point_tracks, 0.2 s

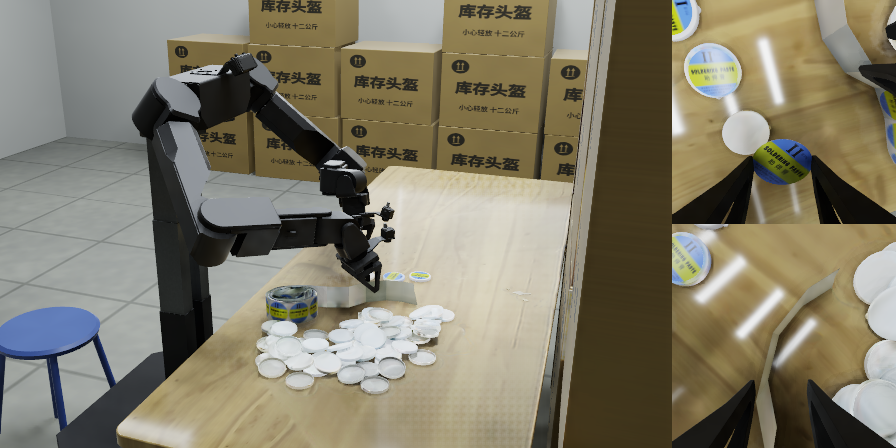R 80 140 1771, 38 79 49, 45 30 -84, 41. L 54 65 1887, 9 99 8, -48 12 -87, 45. Camera 792, 0 -94 -34
0: (351.2, 244.4, 1.712)
1: (364.2, 279.4, 1.796)
2: (376.7, 289.1, 1.745)
10: (353.2, 202.3, 1.877)
11: (351.6, 252.3, 1.858)
12: (363.6, 248.5, 1.915)

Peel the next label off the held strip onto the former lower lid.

0: (351.7, 239.1, 1.708)
1: (364.1, 274.6, 1.792)
2: (377.4, 284.4, 1.739)
10: (360.2, 208.7, 1.880)
11: (356.2, 258.0, 1.889)
12: (366.5, 251.8, 1.935)
